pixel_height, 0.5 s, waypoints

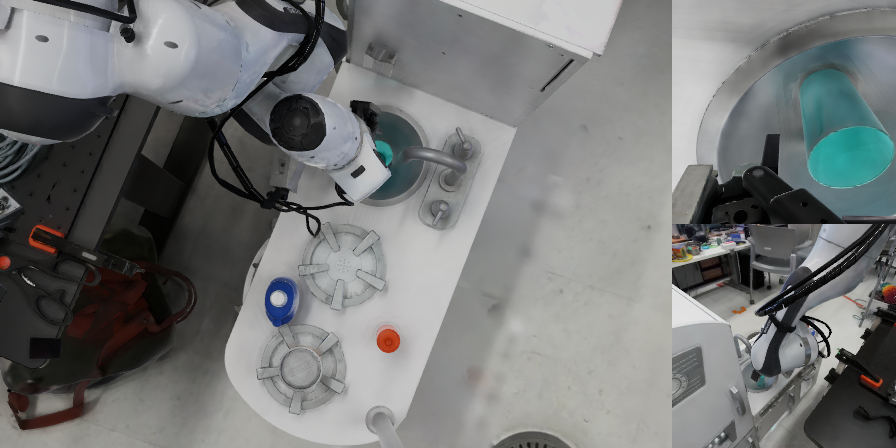R 63 1301 236, 31 95 6, 13 -11 99, 73. Camera 1311, 0 100 10, 100 0 0

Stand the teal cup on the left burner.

R379156000501501499487
